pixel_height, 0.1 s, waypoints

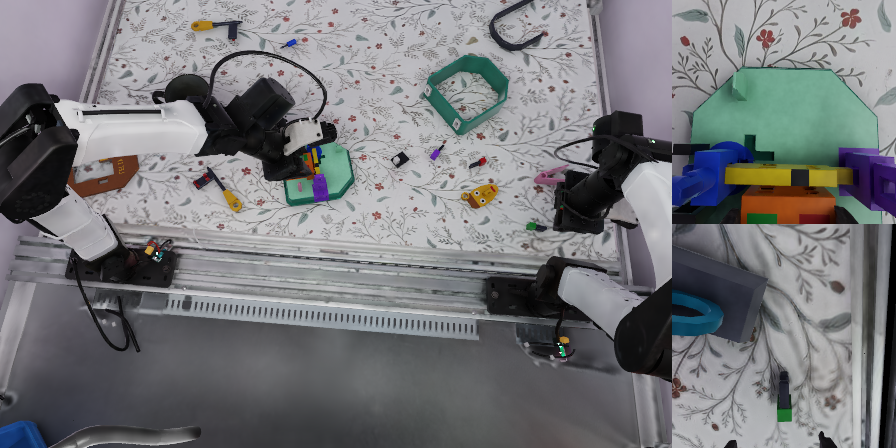R 418 777 265, 2 100 0, -21 1 -98, 39. L -60 791 382, 54 84 10, 20 -1 -98, 44. Camera 854, 0 95 31, 100 -1 0

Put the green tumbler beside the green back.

R560219076500499500501 L310158066504499495484
